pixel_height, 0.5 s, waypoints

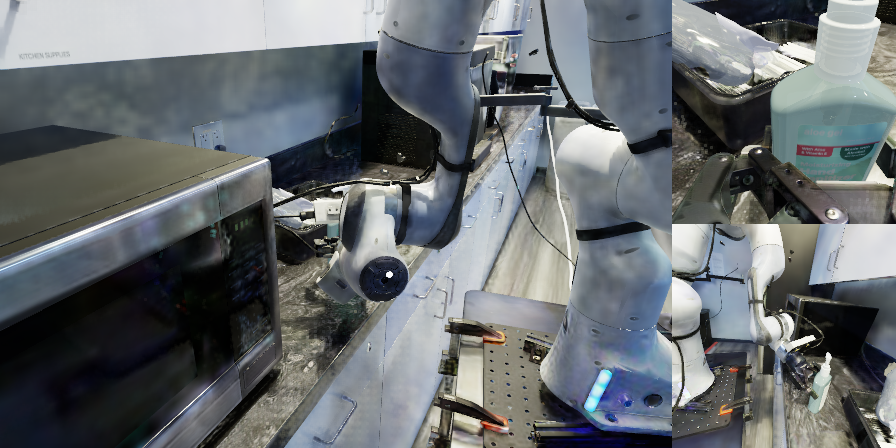R 17 414 858, -14 28 95, 99 -2 15, 75. Camera 493, 0 40 92, 100 0 0

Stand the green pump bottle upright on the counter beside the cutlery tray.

R343240078501500500461
